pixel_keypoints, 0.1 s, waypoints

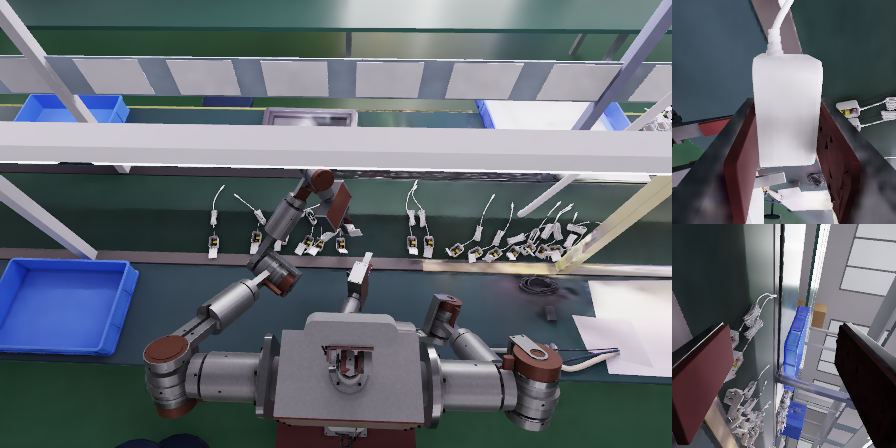R 112 129 1327, 34 -66 67, -5 -73 -69, 50. L 40 12 1329, 39 60 70, 36 -80 48, 24. Camera 1393, -2 -50 -86

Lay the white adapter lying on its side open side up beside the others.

R516594495525557486522541490 L509474494524499495522511498
